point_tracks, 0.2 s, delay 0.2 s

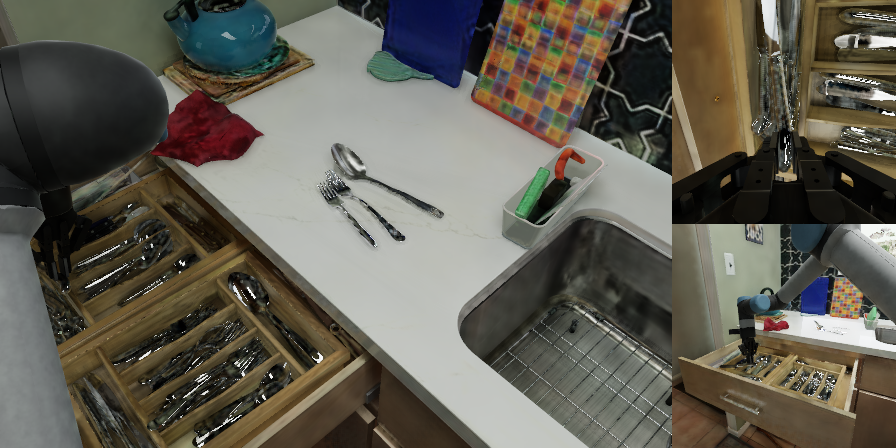R -469 73 1031, -4 91 42, 71 -27 65, 10. Camera 716, 0 -71 -70
0: (46.9, 201.9, 0.981)
1: (49.1, 270.3, 1.022)
2: (67.2, 264.6, 1.041)

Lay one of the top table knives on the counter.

0: (46.7, 197.9, 0.977)
1: (52.1, 265.6, 1.022)
2: (64.0, 261.9, 1.035)
